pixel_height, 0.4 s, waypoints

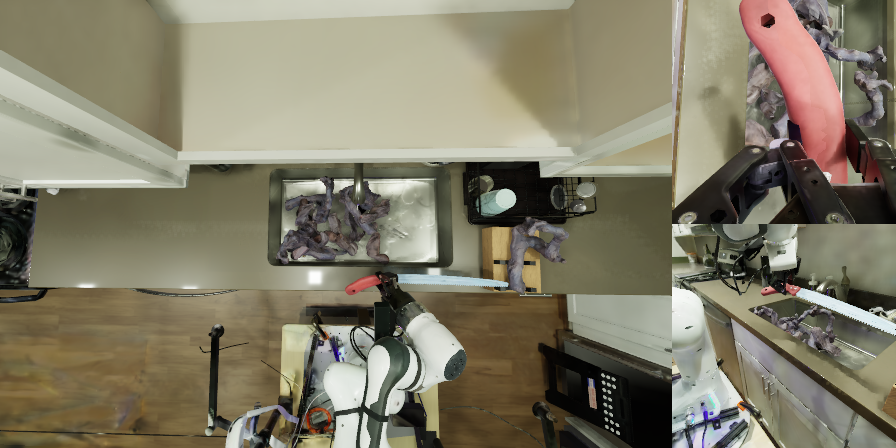R 82 943 -86, -41 79 47, -4 -52 85, 35. Camera 1150, -6 99 10, 100 6 0

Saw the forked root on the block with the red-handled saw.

R400280206528501497465
